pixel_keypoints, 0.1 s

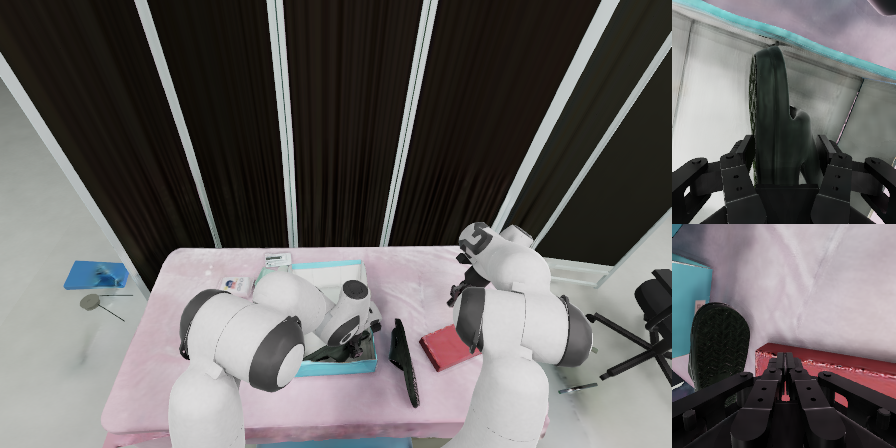R 396 265 1175, -46 73 50, 81 12 58, 2. L 43 403 1147, -3 70 71, 38 66 -65, 53. Camera 1165, 2 -70 -71

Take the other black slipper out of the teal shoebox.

R639581500615616503617616498 L515649500515683511511670489
